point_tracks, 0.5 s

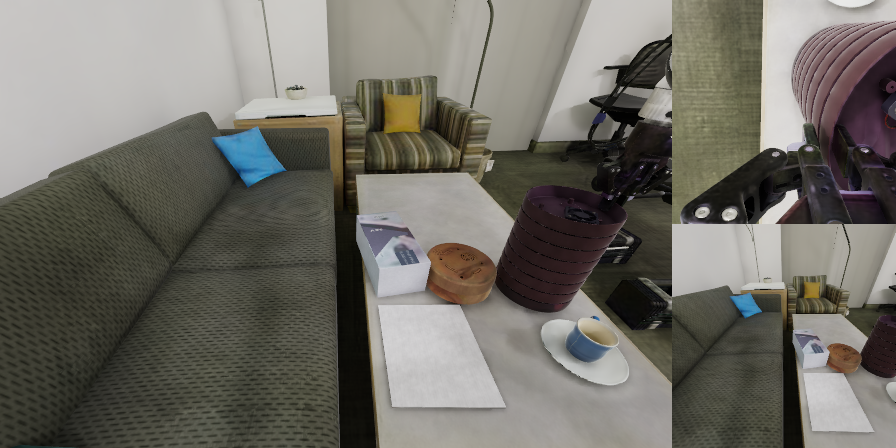R 579 -41 565, -4 83 55, -100 -3 -3, 18. Camera 547, -3 -83 -55
0: (650.5, 148.1, 0.499)
1: (620.2, 204.9, 0.565)
2: (602.6, 204.3, 0.564)

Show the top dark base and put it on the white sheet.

0: (650.7, 147.9, 0.499)
1: (616.3, 204.5, 0.565)
2: (607.0, 204.2, 0.565)
